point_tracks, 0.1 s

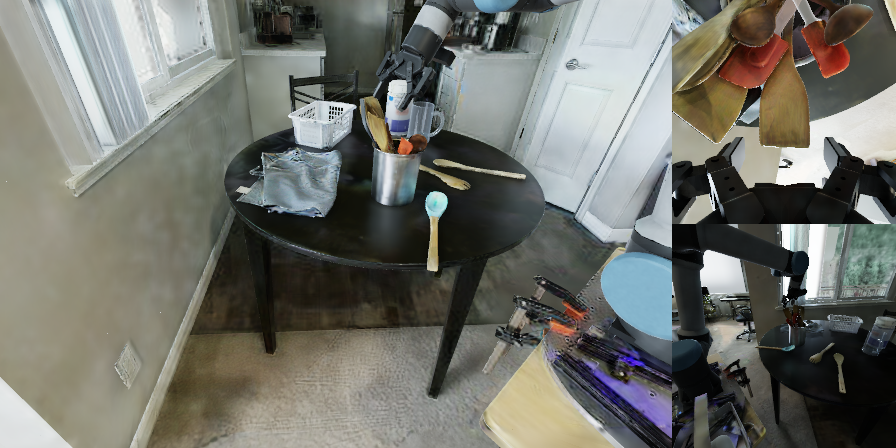R 126 -291 765, -49 82 31, 61 57 -55, 70. Camera 486, 2 -82 -57
0: (418.5, 49.7, 0.728)
1: (376.7, 93.3, 0.790)
2: (403.4, 107.1, 0.740)

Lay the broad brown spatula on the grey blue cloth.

0: (414.2, 57.3, 0.734)
1: (373.2, 100.3, 0.796)
2: (399.6, 114.1, 0.745)
